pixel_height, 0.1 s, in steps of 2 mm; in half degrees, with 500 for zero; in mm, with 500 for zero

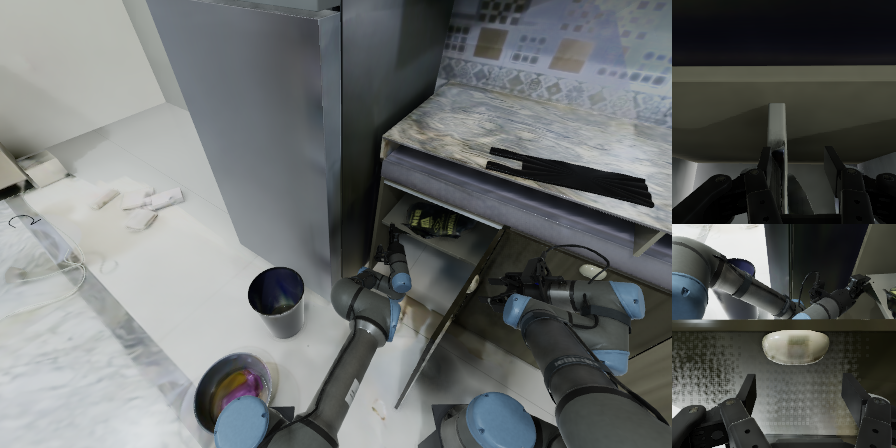R 428 759 460, -59 65 48, 64 1 77, 72. L 247 1009 944, -1 1 100, 1 -100 1, 46. Camera 1410, -1 72 70, 100 2 0

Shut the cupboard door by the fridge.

R486290325500500500500 L393236206499500500501
